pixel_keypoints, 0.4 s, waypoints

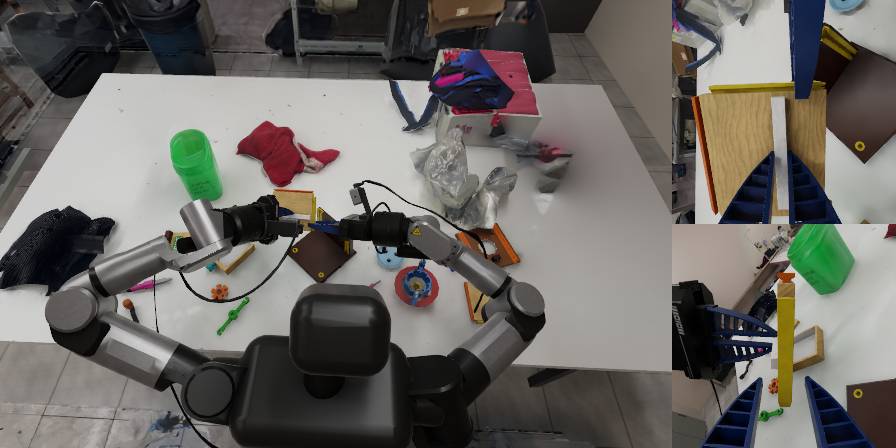R -54 4 1007, -94 -8 33, 34 -14 93, 36. L -126 -20 1011, 51 -12 85, -3 99 16, 10. Camera 1051, 0 -55 -83

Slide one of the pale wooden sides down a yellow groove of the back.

R513507511466503507476498514 L423497500454494499454484501
